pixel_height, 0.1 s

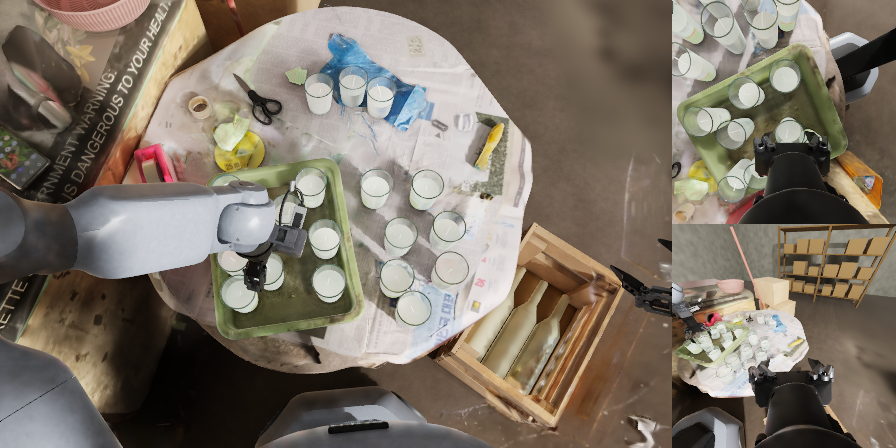R 460 717 221, -35 58 74, 89 -4 45, 90. L -138 957 264, -1 100 -1, -25 -1 -97, 78. Camera 1038, 0 94 35, 100 0 0

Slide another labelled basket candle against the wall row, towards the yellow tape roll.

L267267092500500500499
